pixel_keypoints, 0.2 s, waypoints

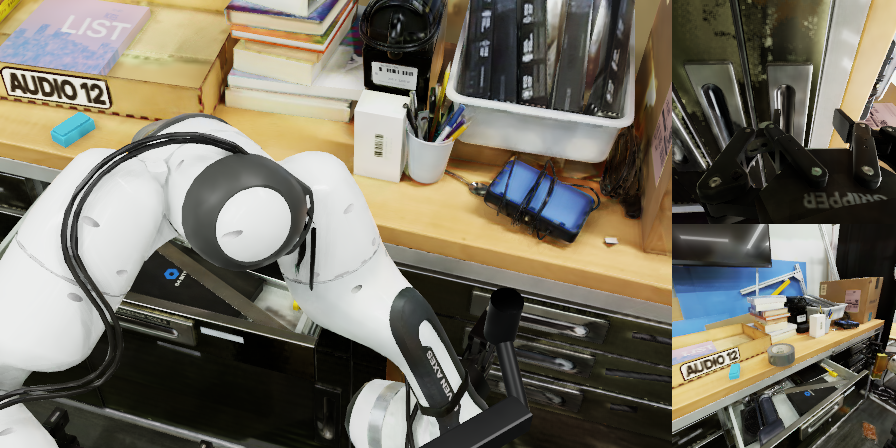R 236 141 1215, 51 -62 60, 0 -70 -72, 59. Camera 1204, 0 -71 -70

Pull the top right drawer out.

R630733498663668496669620499
